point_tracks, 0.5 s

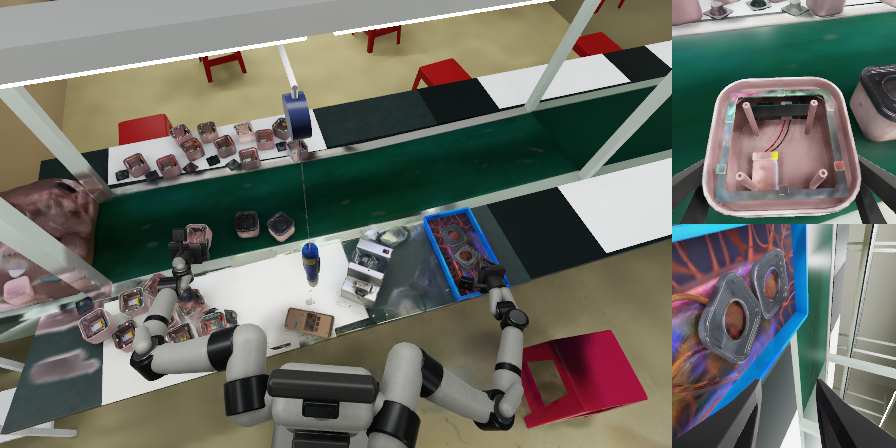R 500 136 1271, -7 -56 83, -3 -83 -56, 35. L -507 63 1339, 4 -53 85, 100 0 -5, 83. Camera 1304, 2 -51 -86
0: (496.8, 288.2, 1.172)
1: (480.4, 269.7, 1.286)
2: (483.5, 257.3, 1.255)
10: (182.5, 261.8, 1.237)
11: (209.5, 241.5, 1.337)
12: (181.6, 241.4, 1.342)

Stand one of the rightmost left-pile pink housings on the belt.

0: (496.9, 288.3, 1.172)
1: (480.4, 269.8, 1.286)
2: (483.5, 257.3, 1.255)
10: (189.4, 257.2, 1.259)
11: (213.4, 237.8, 1.361)
12: (188.4, 238.2, 1.363)
